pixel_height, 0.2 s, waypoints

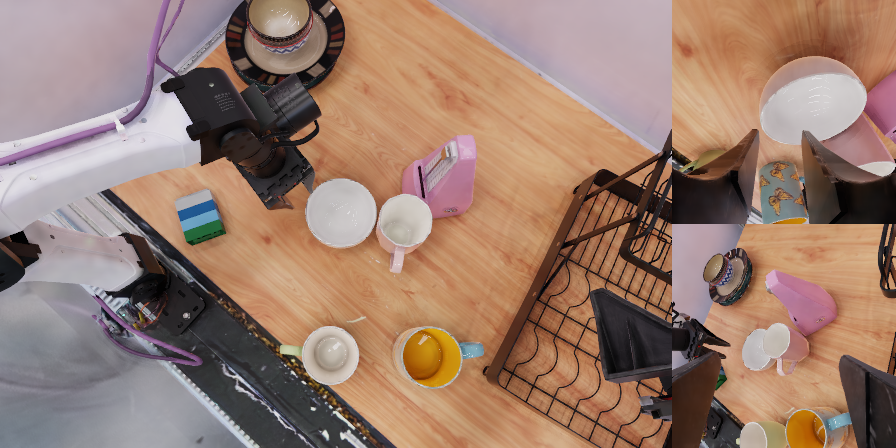R 268 405 23, 0 30 95, 80 58 -18, 86. L -63 638 218, 14 98 12, 78 -18 59, 32. Camera 763, 0 97 25, 100 0 0

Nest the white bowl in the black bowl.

R636313358500500500500 L306214116501511496501
